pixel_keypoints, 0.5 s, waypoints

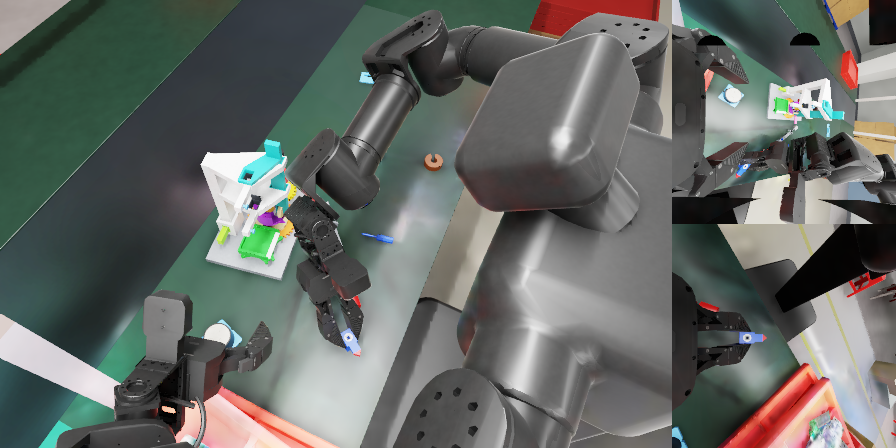R 19 206 860, 27 81 52, -85 45 -27, 22. L -166 147 725, 12 -22 97, 98 15 -9, 108. Camera 886, 0 -52 -85

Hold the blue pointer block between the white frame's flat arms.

R492574485511648480501655486 L374697500440647503363633498
